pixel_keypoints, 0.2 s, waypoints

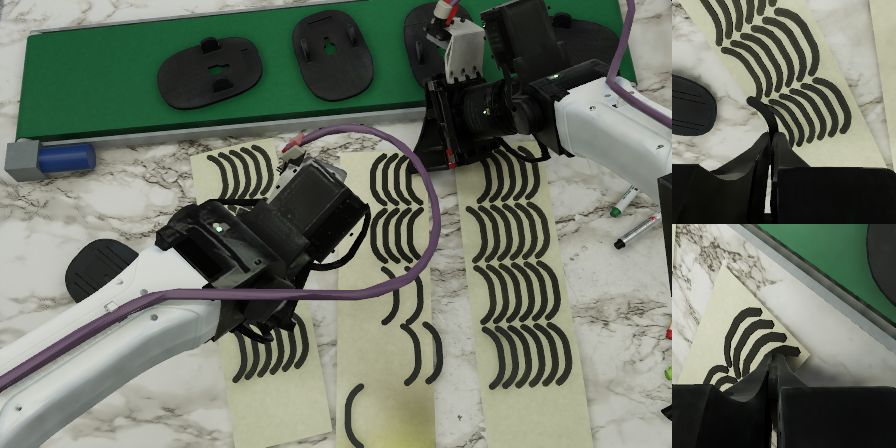R 94 -76 928, -67 8 74, 70 -24 67, 0. L -81 71 806, -4 -3 100, 92 38 5, 4. Camera 852, -9 -38 -92

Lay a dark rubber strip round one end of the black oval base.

R666385503577411505589407505 L367636513395620511378606512
